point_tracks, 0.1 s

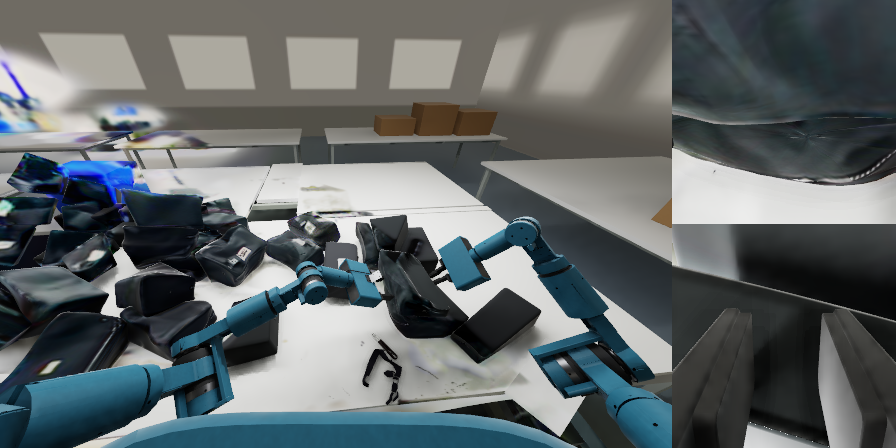R 330 186 733, -49 59 64, 10 77 -63, 18. L 162 213 724, 81 29 51, 24 63 -74, 68. Base. Camera 744, 0 -83 -56
0: (464.3, 262.0, 0.655)
1: (431.5, 273.9, 0.745)
2: (435.8, 284.4, 0.720)
10: (357.3, 282.2, 0.662)
11: (390.1, 299.3, 0.691)
12: (379.3, 277.0, 0.756)
base: (0.000, 0.000, 0.000)

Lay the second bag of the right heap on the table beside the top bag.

0: (453.8, 267.0, 0.649)
1: (421.8, 278.8, 0.736)
2: (425.8, 289.6, 0.711)
10: (346.5, 285.4, 0.652)
11: (378.7, 304.5, 0.683)
12: (369.1, 281.4, 0.748)
